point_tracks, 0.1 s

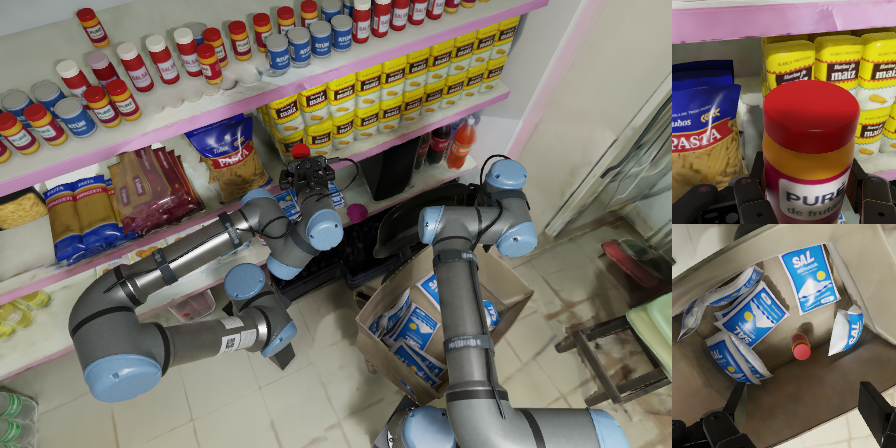R 360 76 1080, 3 58 82, 97 -21 11, 76. L -90 -158 1064, -23 -58 78, 97 -21 12, 52. Camera 1634, 0 -51 -86
0: (483.1, 226.7, 0.982)
1: (454.0, 256.3, 1.075)
2: (487.7, 248.6, 1.086)
10: (309.8, 186.9, 0.970)
11: (315.1, 161.1, 1.068)
12: (288.4, 166.3, 1.060)

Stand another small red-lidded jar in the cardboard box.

0: (473.2, 197.2, 0.957)
1: (442.9, 229.0, 1.050)
2: (479.7, 227.8, 1.051)
10: (327.6, 204.9, 0.994)
11: (329.9, 179.4, 1.091)
12: (318.0, 180.4, 1.089)
